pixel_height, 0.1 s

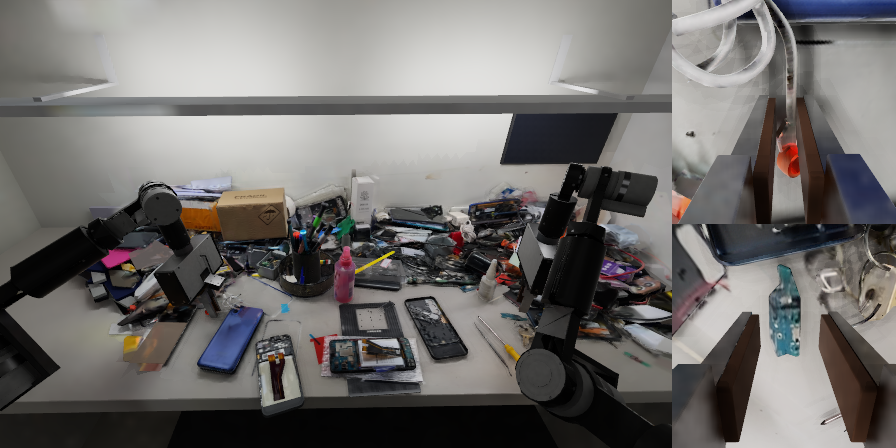R 415 506 527, 0 100 0, -28 0 -96, 24. L -280 540 536, 20 98 -4, -19 0 -98, 8. Base. Camera 557, 0 50 87, 100 0 0

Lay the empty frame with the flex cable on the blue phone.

R523302051500500500499 L214310018500496500496
